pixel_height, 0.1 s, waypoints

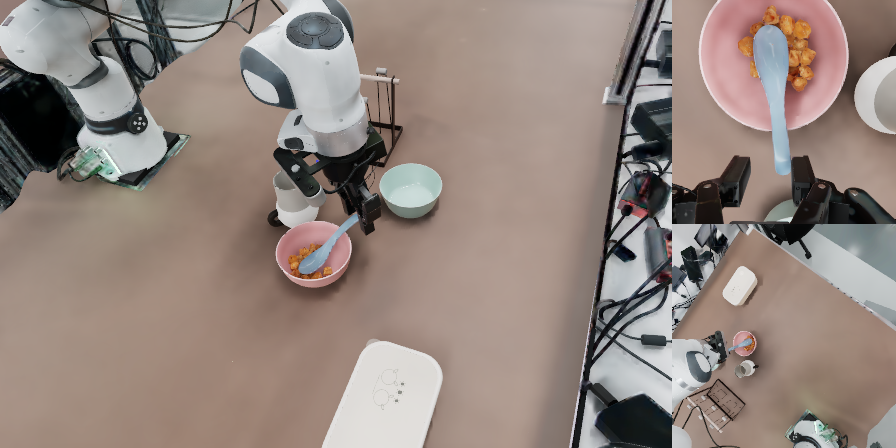R -39 663 593, 7 100 5, -52 0 85, 36. Camera 741, -9 75 66, 99 12 0

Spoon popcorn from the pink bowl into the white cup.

R358215083500501500499
